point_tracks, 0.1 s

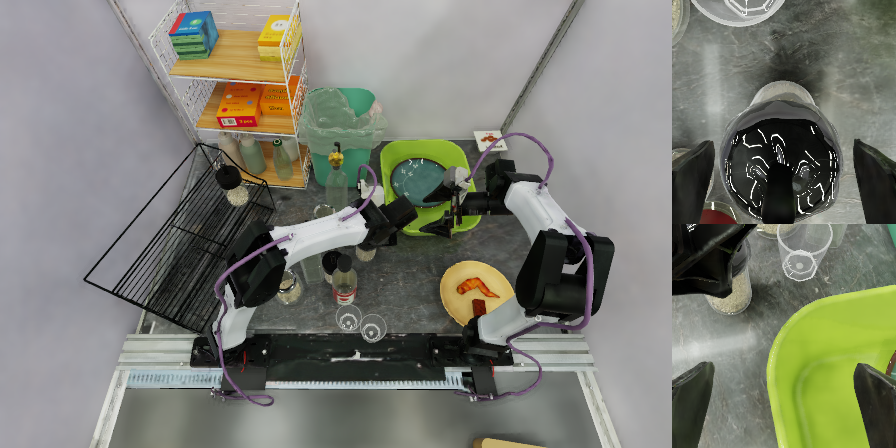R 234 -28 809, -91 2 41, 18 -88 44, 83. L 87 39 856, -2 -8 100, 100 -7 1, 82. Camera 859, -2 -50 -86
0: (475.8, 211.7, 0.760)
1: (424.3, 230.7, 0.786)
2: (426.5, 196.6, 0.832)
10: (373.4, 244.3, 0.737)
11: (385.7, 236.8, 0.857)
12: (349.0, 239.5, 0.856)

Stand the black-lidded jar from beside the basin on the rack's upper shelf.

0: (475.8, 211.7, 0.760)
1: (424.3, 230.7, 0.786)
2: (426.4, 196.6, 0.832)
10: (372.6, 245.6, 0.743)
11: (385.2, 238.6, 0.863)
12: (348.1, 240.2, 0.862)
